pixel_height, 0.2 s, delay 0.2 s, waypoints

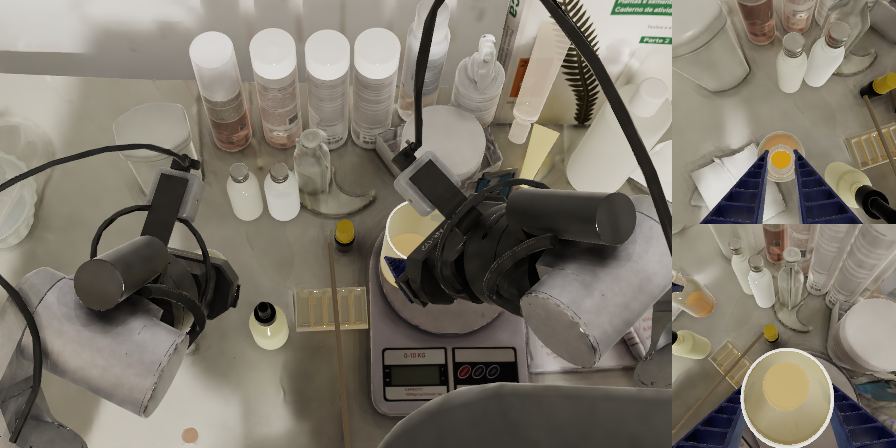R 79 754 290, -46 77 44, 69 0 72, 66. L -142 786 274, 13 83 54, 97 0 -23, 26. Camera 865, 0 93 38, 100 0 0

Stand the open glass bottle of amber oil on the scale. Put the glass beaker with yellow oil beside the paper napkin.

R415227141499501499459 L194246129501499501474
